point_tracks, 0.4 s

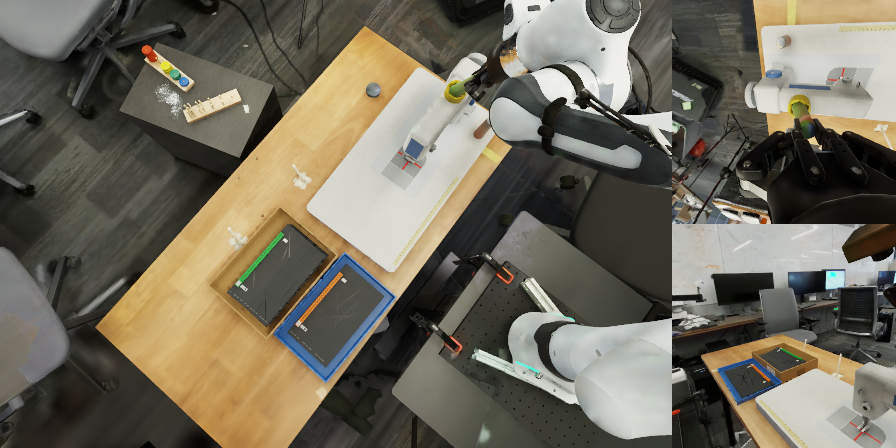R 296 -307 765, -10 -13 99, -61 79 4, 25. Camera 1007, 0 -19 -98
0: (506.3, 63.2, 0.647)
1: (480.8, 72.5, 0.764)
2: (467.7, 89.3, 0.766)

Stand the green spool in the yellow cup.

0: (498.2, 40.5, 0.649)
1: (473.6, 70.5, 0.770)
2: (468.3, 77.5, 0.768)
